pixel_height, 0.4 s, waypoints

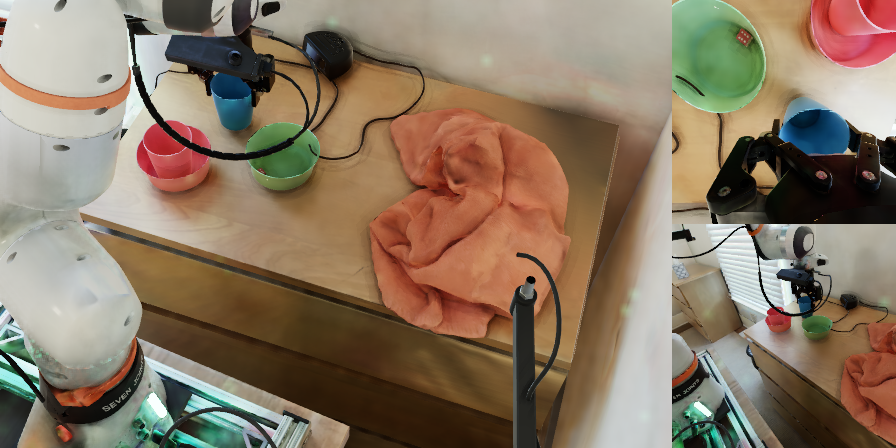R -171 994 996, -3 100 -1, -96 -3 29, 76. Camera 1059, 0 80 59, 100 0 0

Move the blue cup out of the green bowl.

R234097058501501497460
